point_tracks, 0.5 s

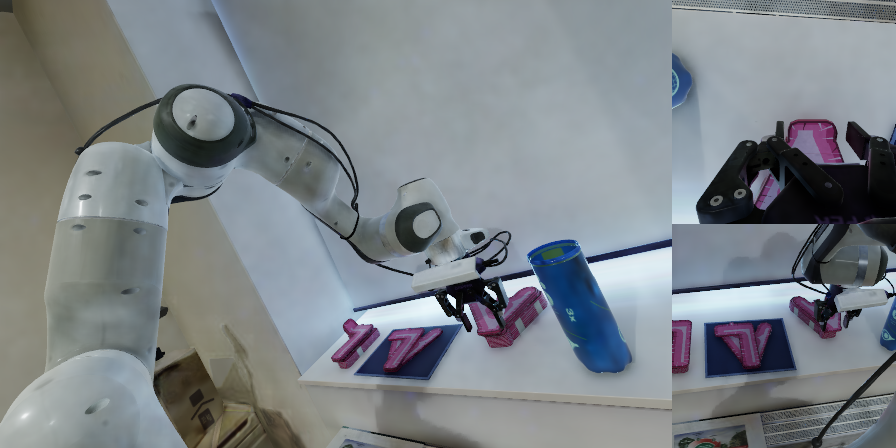R 320 219 672, 45 89 2, -68 33 65, 67. Camera 421, -45 -89 -2
0: (460.1, 276.2, 0.670)
1: (505.9, 323.2, 0.644)
2: (465.8, 328.1, 0.700)

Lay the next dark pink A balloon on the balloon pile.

0: (462.4, 278.8, 0.670)
1: (497.2, 327.1, 0.659)
2: (477.8, 329.4, 0.686)
